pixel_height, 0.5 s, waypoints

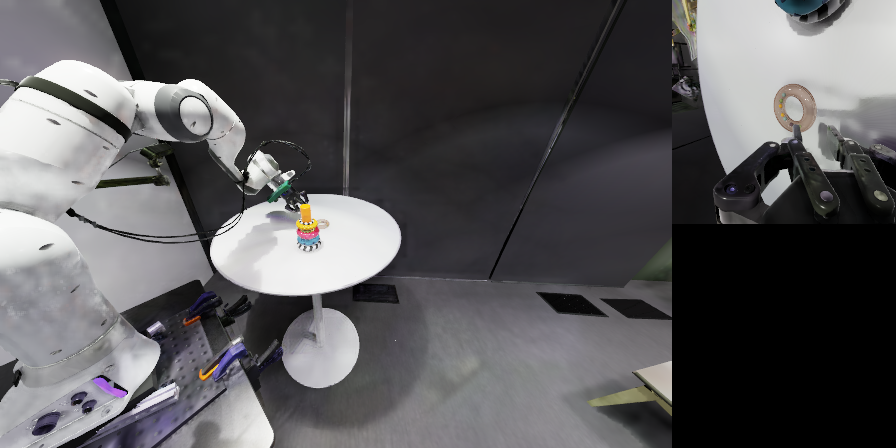R -151 422 881, 62 78 -6, -77 63 8, 30. Camera 498, 0 49 87, 100 1 0

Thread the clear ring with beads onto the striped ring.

R314223016499500500499
